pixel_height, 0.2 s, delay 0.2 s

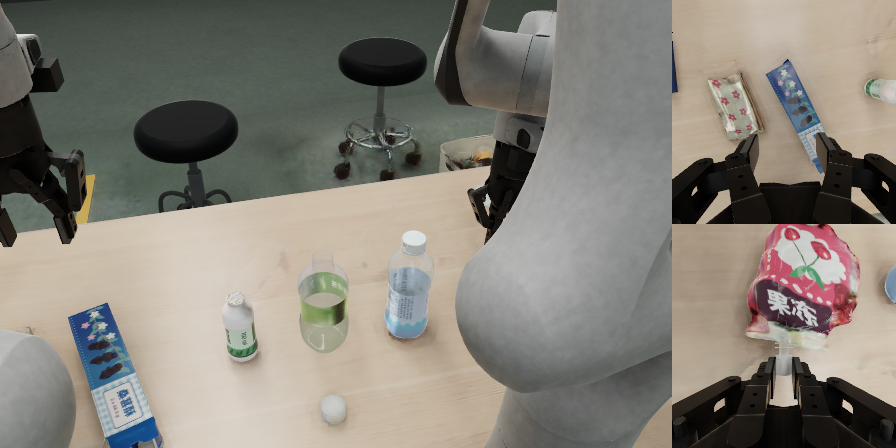R 252 576 691, -12 94 -31, -98 -17 -12, 15. L -317 385 481, 0 100 1, 100 0 8, 52. Camera 629, 0 62 79, 100 0 0

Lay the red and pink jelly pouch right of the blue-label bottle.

R497258032504487502485 L035230244500500500501
